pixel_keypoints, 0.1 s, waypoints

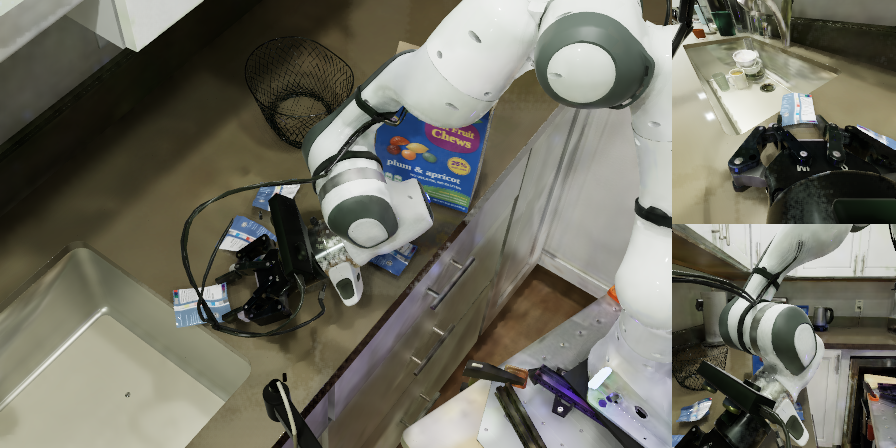R -169 116 1381, -87 43 25, -23 -79 57, 63. Camera 1202, 0 -58 -81

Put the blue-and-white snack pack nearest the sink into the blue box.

R458503455396581467389542451
